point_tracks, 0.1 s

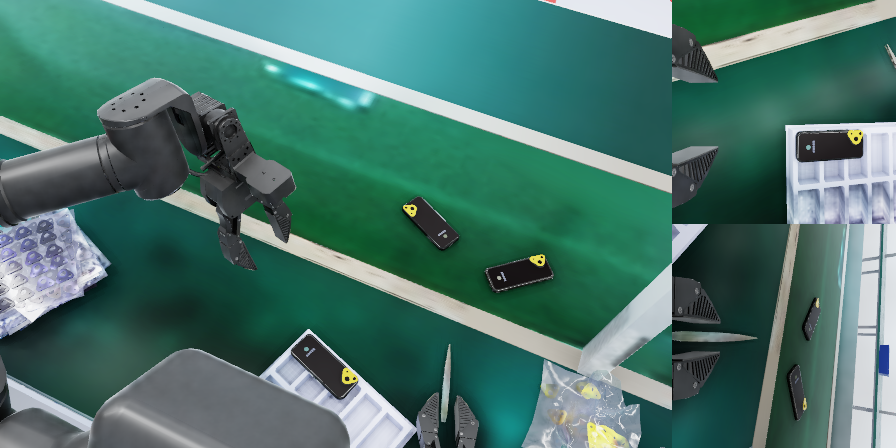R 169 279 942, 14 -55 82, 99 13 -8, 28. L -111 41 973, 22 66 72, -69 62 -36, 61. Camera 972, 0 -51 -86
0: (447.7, 476.0, 0.844)
1: (431.0, 403.8, 0.944)
2: (462.4, 408.5, 0.940)
10: (240.6, 197.1, 0.887)
11: (246.5, 266.3, 0.959)
12: (284.3, 233.6, 0.988)

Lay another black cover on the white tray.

0: (450.2, 473.0, 0.830)
1: (431.5, 399.9, 0.930)
2: (466.0, 404.9, 0.926)
10: (240.6, 197.3, 0.887)
11: (246.3, 266.7, 0.958)
12: (284.6, 233.5, 0.988)
